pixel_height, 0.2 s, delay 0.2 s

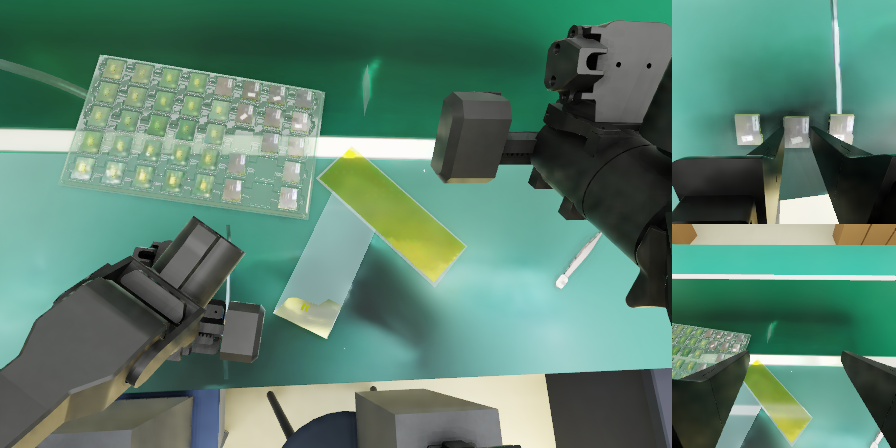R 198 318 201, -5 65 76, 100 1 5, 85. L -113 573 34, 1 99 11, 99 1 -12, 21. Camera 590, 12 95 27, 99 -12 0

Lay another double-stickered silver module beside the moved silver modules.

L189320017500500500514
